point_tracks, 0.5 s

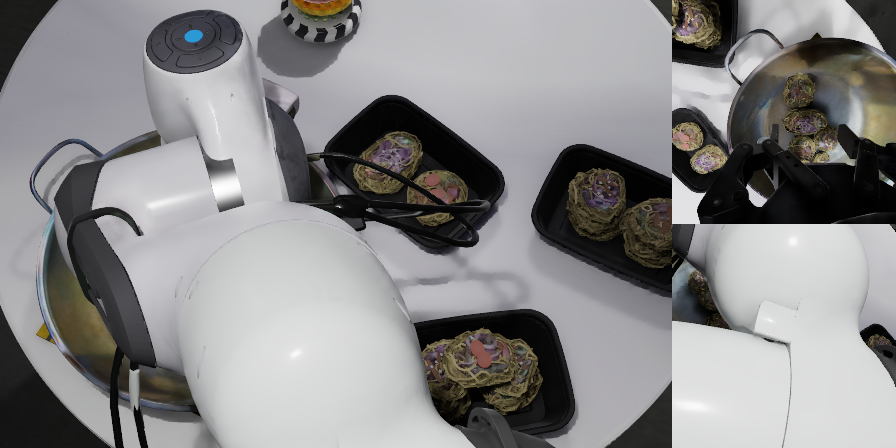R -92 37 1045, 3 49 87, -95 27 -12, 72. Camera 1105, 0 -47 -88
0: (228.4, 199.3, 0.940)
1: (287.4, 248.7, 1.050)
2: (197.6, 274.5, 1.039)

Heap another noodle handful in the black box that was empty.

0: (225.1, 230.3, 0.989)
1: (293.2, 270.9, 1.098)
2: (198.0, 315.4, 1.080)
